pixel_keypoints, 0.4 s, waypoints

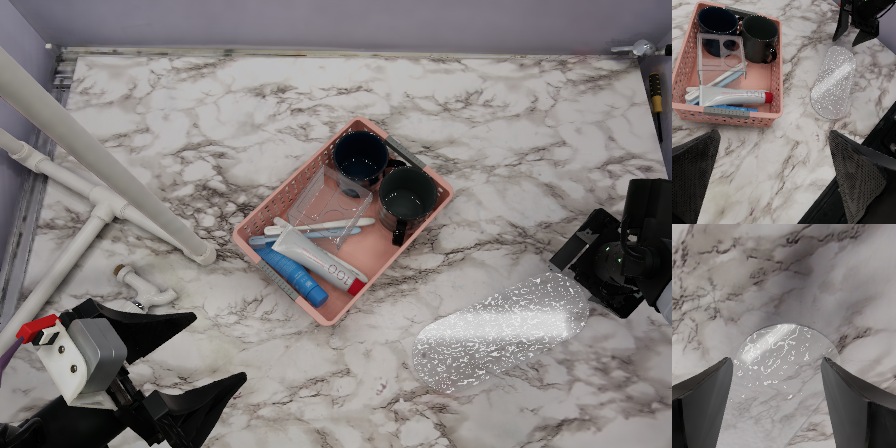R 374 81 721, 20 4 98, 74 64 -18, 70. L -132 125 469, 72 -55 41, 69 54 -48, 86. Camera 756, 0 -34 -94

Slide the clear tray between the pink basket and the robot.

R773575525729542521774599516 L258818500
